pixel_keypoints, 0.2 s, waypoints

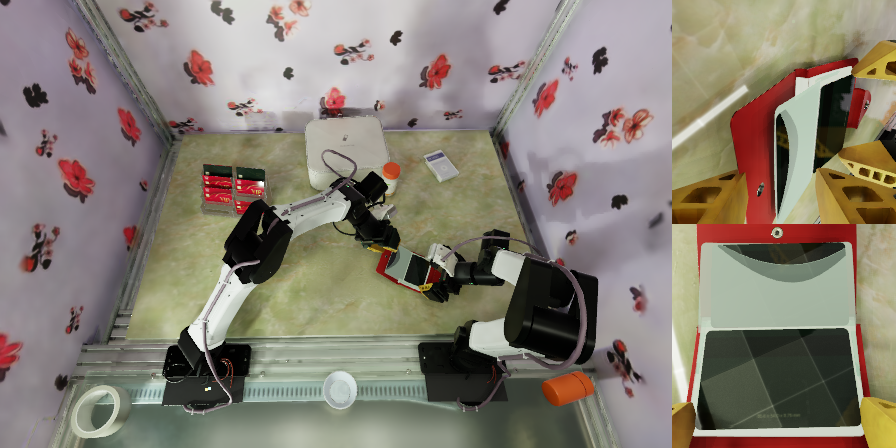R 247 133 881, -67 10 74, 38 -80 46, 84. L 143 67 889, 61 62 50, 69 -10 -72, 33. Camera 851, 0 -50 -86

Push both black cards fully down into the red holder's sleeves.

R634573501587598504596552501 L528495493566534475550537487
